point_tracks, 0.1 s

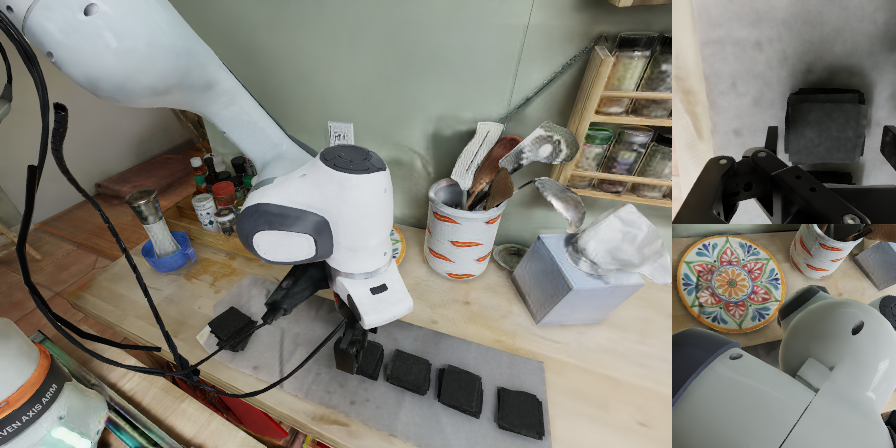R 43 207 543, 8 81 59, 42 -56 72, 76. Camera 524, -7 -81 -58
0: (359.7, 300.5, 0.473)
1: (351.0, 375.0, 0.509)
2: (372.0, 326.2, 0.578)

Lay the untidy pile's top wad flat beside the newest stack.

0: (359.2, 298.1, 0.469)
1: (350.4, 373.2, 0.505)
2: (371.6, 324.7, 0.574)
